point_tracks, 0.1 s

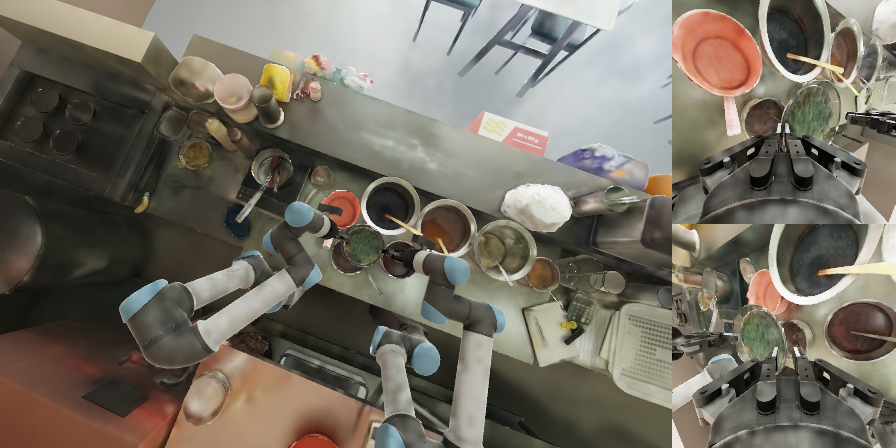R 199 111 945, -49 -7 87, 80 35 49, 22. L 27 52 976, 50 29 82, 80 22 -56, 4. Camera 1257, 0 -13 -99
0: (412.7, 259.6, 0.841)
1: (384.7, 251.7, 0.935)
2: (392.4, 255.0, 0.956)
10: (326.8, 229.0, 0.878)
11: (345.5, 238.2, 0.970)
12: (340.6, 236.6, 0.983)

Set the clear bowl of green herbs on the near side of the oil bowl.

0: (409.9, 259.1, 0.853)
1: (382.5, 251.5, 0.947)
2: (390.2, 254.8, 0.967)
10: (326.8, 229.1, 0.878)
11: (345.1, 238.1, 0.970)
12: (341.0, 236.8, 0.982)
